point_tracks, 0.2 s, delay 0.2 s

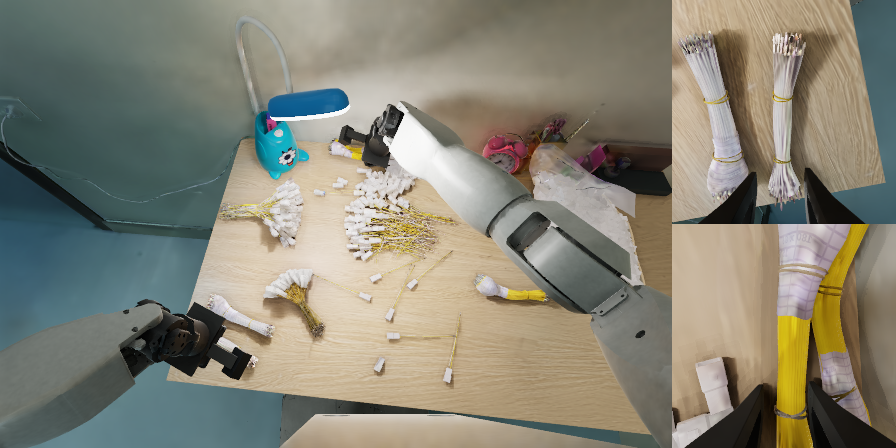R 93 -181 928, -20 19 96, 24 -94 23, 28. L -239 227 643, 3 39 92, -44 83 -34, 29. Base. Head 0 63. Camera 762, 0 -45 -89
0: (383.7, 140.8, 0.813)
1: (367.4, 166.8, 0.923)
2: (371.1, 151.5, 0.934)
10: (184.5, 336.2, 0.533)
11: (205.2, 353.7, 0.634)
12: (219.6, 329.5, 0.651)
base: (0.000, 0.000, 0.000)
head: (0.000, 1.100)

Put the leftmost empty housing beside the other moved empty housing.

0: (382.9, 140.4, 0.814)
1: (367.8, 161.7, 0.928)
2: (369.3, 155.3, 0.932)
10: (184.4, 336.2, 0.532)
11: (205.1, 353.8, 0.634)
12: (219.8, 329.2, 0.651)
